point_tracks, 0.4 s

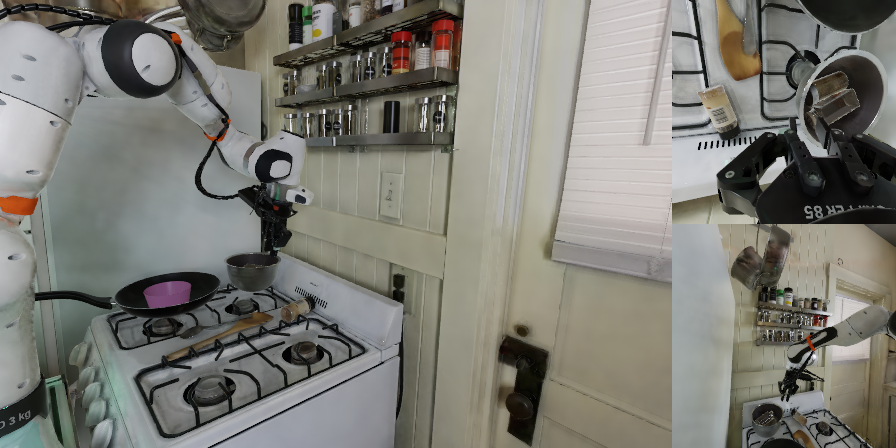R -191 77 1071, -23 91 36, -61 -42 67, 29. Camera 475, 3 -98 -18
0: (277.9, 212.6, 1.028)
1: (275.2, 254.1, 1.054)
2: (266.9, 246.3, 1.087)

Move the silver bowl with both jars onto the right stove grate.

0: (278.1, 222.5, 1.050)
1: (275.9, 263.0, 1.076)
2: (265.9, 255.4, 1.105)
